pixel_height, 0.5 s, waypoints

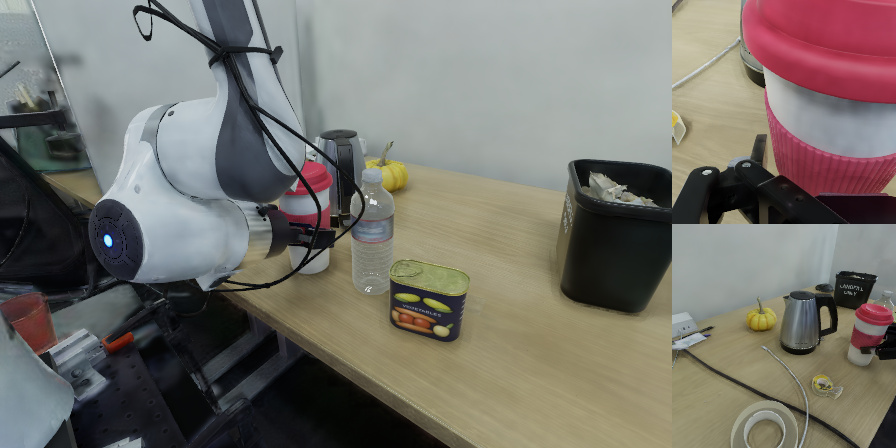R -64 287 540, 38 42 82, 91 0 -42, 87. Camera 355, -2 46 89, 100 5 0

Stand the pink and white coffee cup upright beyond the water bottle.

R307230068500500500451
